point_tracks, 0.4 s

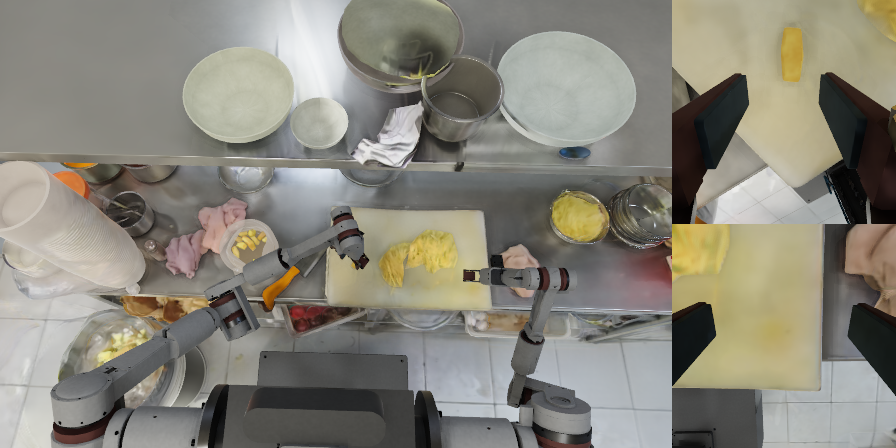R 400 143 1228, 2 10 99, 100 5 -2, 78. L 42 102 1265, 10 39 92, 80 51 -30, 45. Camera 1304, -1 -36 -93
0: (498.0, 277.2, 1.109)
1: (464.9, 275.6, 1.229)
2: (501.2, 277.6, 1.227)
10: (347.8, 245.5, 1.155)
11: (360.4, 266.7, 1.255)
12: (341.5, 254.1, 1.275)

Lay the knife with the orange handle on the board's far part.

0: (498.1, 277.1, 1.109)
1: (465.0, 275.5, 1.229)
2: (501.2, 277.5, 1.227)
10: (306.0, 255.7, 1.144)
11: (325.1, 270.7, 1.249)
12: (307.4, 255.9, 1.268)
